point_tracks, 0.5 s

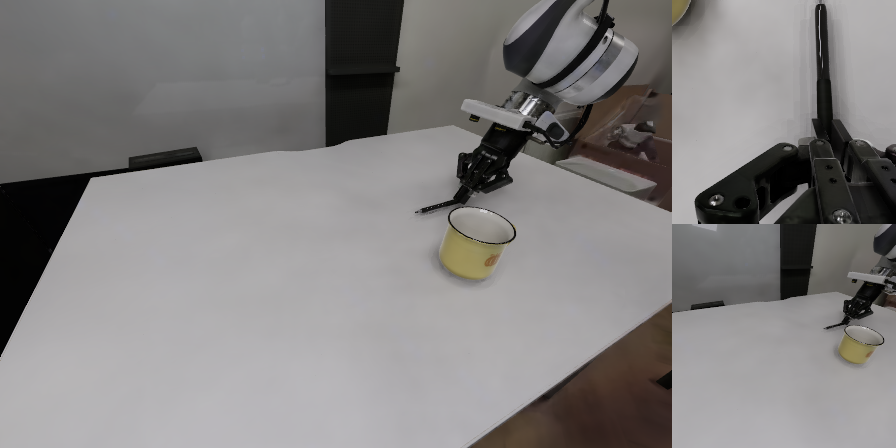R 280 -59 611, -46 81 37, -37 -55 74, 11. Camera 333, 2 -80 -60
0: (498.0, 148.4, 0.566)
1: (466.5, 200.8, 0.600)
2: (456.7, 194.1, 0.622)

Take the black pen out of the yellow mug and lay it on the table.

0: (495.6, 149.5, 0.570)
1: (461.8, 199.9, 0.607)
2: (455.6, 195.5, 0.622)
